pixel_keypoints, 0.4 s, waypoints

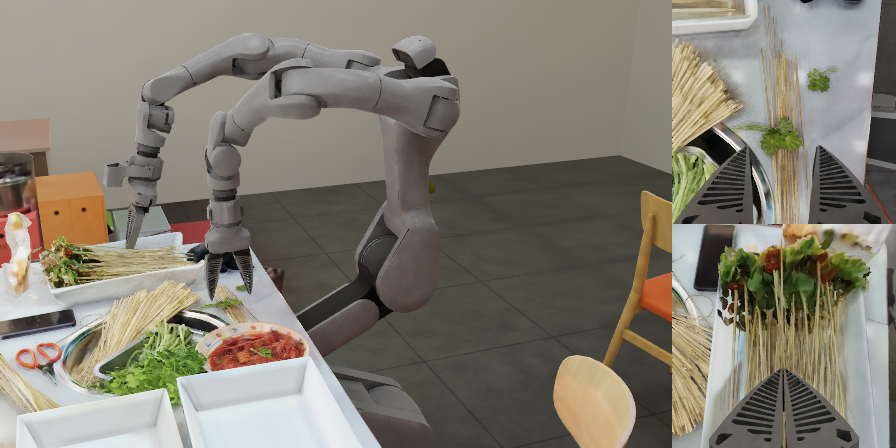R -533 52 1976, -23 95 21, -46 -29 84, 0. L -256 162 1840, 1 94 34, 93 -13 35, 84. Base. Camera 831, 0 -94 -34

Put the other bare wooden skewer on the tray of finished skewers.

R303466501 L391531502415595502371605501 B500500500
